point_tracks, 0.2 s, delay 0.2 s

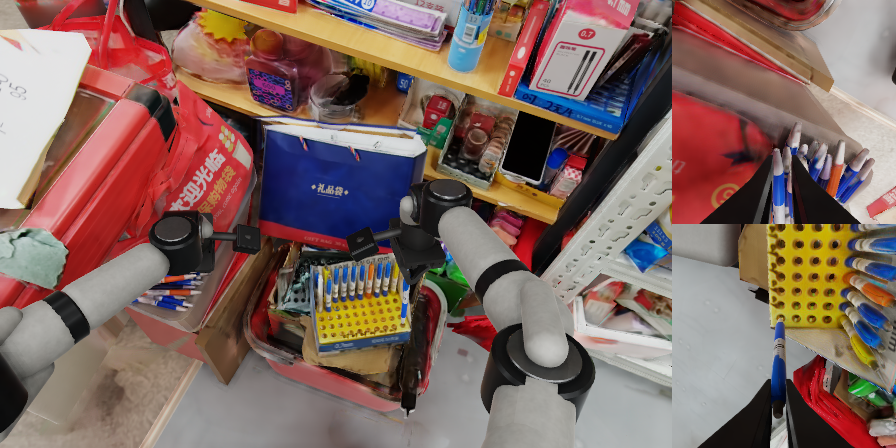R 125 88 955, -2 74 67, -18 -66 72, 8. L -240 68 997, -9 45 89, 8 89 -45, 11. Camera 970, 2 -49 -87
0: (419.0, 223.5, 0.874)
1: (413.1, 283.0, 0.944)
2: (408.4, 270.6, 0.965)
10: (189.1, 232.9, 0.891)
11: (198.1, 271.5, 0.990)
12: (198.6, 254.9, 1.004)

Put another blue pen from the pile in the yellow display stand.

0: (419.2, 226.6, 0.878)
1: (412.9, 284.4, 0.951)
2: (409.2, 274.7, 0.967)
10: (188.9, 232.6, 0.894)
11: (197.2, 270.7, 0.994)
12: (197.7, 254.3, 1.007)
